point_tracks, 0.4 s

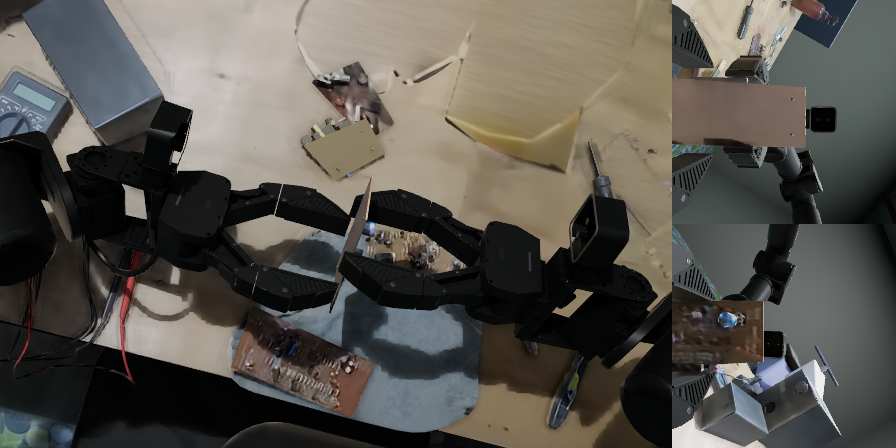R 16 10 679, -96 -26 -6, 15 -74 65, 64. L 5 34 709, 96 26 7, -15 73 -66, 80. Camera 854, 13 -17 -98
0: (475.5, 267.0, 0.687)
1: (346.4, 269.8, 0.652)
2: (358.9, 202.1, 0.707)
10: (221.1, 226.6, 0.700)
11: (333.5, 299.8, 0.675)
12: (348.3, 221.2, 0.742)

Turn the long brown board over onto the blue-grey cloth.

0: (475.5, 266.9, 0.687)
1: (349.7, 252.5, 0.665)
2: (356.1, 217.4, 0.694)
10: (205.6, 223.0, 0.698)
11: (317.4, 297.3, 0.673)
12: (334.1, 217.4, 0.740)
